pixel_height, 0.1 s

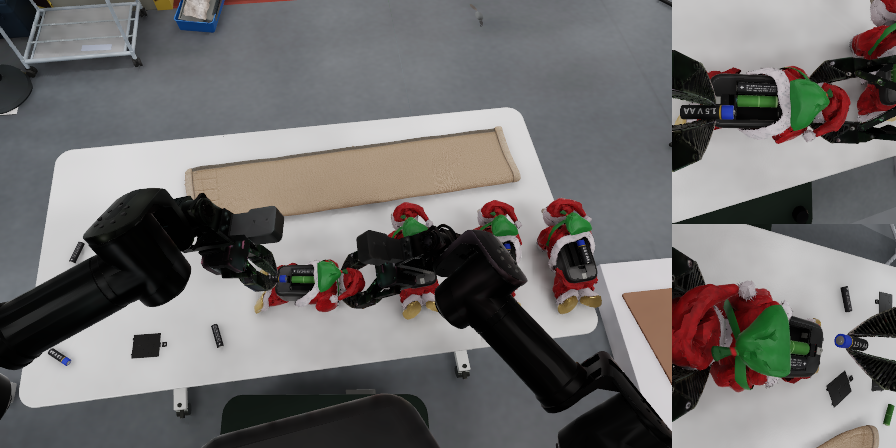R 29 863 248, -64 77 -5, -8 0 100, 47. L -113 794 245, 41 91 -8, -4 -7 -100, 13. Camera 922, 1 91 41, 100 -1 0

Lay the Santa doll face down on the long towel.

R345286059500500500455 L282278127501501500487
